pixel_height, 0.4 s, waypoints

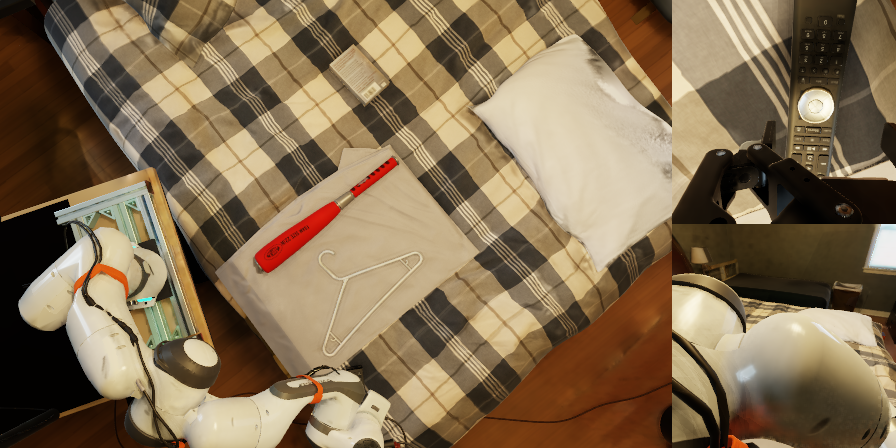R 63 1407 -403, -1 100 3, -98 -1 -18, 81. Camera 1475, 0 100 8, 100 0 0

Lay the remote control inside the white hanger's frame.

R359399022496505498499
